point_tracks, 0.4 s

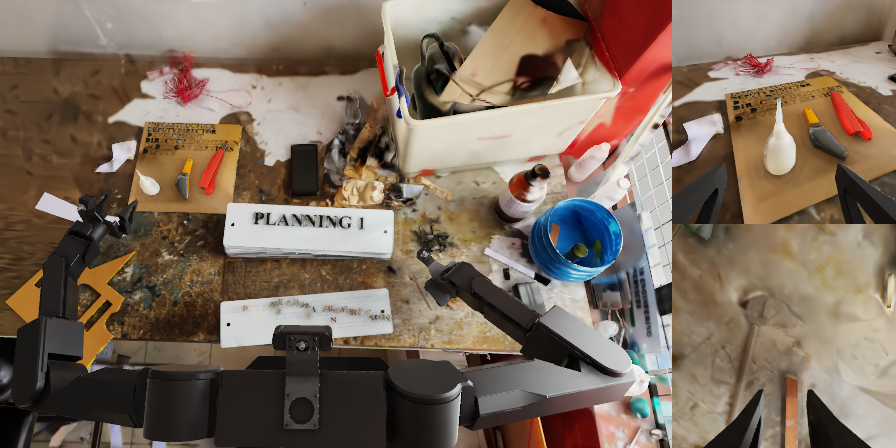R 261 166 1239, -13 24 96, 75 -61 25, 28. L -548 -64 1211, 35 -74 57, 93 35 -12, 75. Camera 1234, 1 -37 -93
0: (452.8, 281.7, 1.124)
1: (429.6, 293.5, 1.233)
2: (442.4, 281.7, 1.245)
10: (90.9, 234.6, 1.144)
11: (137.5, 205.4, 1.206)
12: (105.2, 192.7, 1.217)

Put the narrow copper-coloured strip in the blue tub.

0: (452.8, 282.1, 1.132)
1: (430.2, 293.8, 1.241)
2: (442.8, 282.6, 1.253)
10: (91.0, 234.7, 1.144)
11: (137.8, 205.4, 1.206)
12: (105.2, 192.7, 1.218)
